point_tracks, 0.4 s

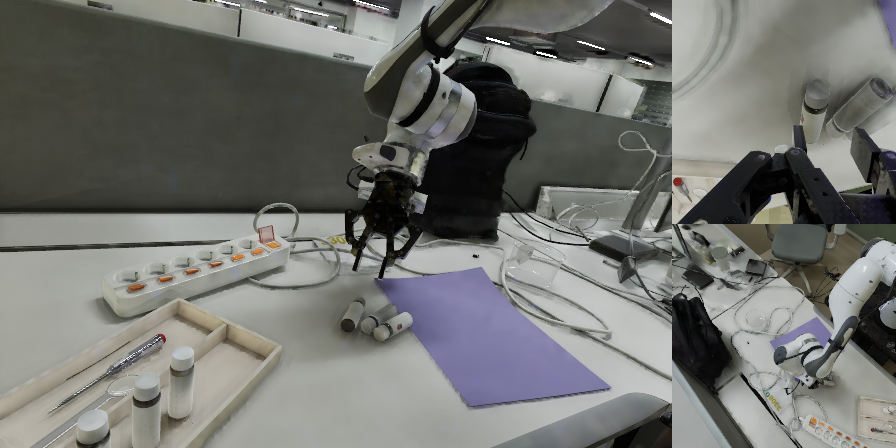R 55 76 661, -31 93 -20, 94 26 -24, 40. Camera 366, 18 -92 -36
0: (389.1, 203.6, 0.684)
1: (351.9, 264.6, 0.668)
2: (386.5, 274.9, 0.653)

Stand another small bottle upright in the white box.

0: (386.6, 205.5, 0.686)
1: (349.2, 266.2, 0.667)
2: (383.8, 276.6, 0.654)
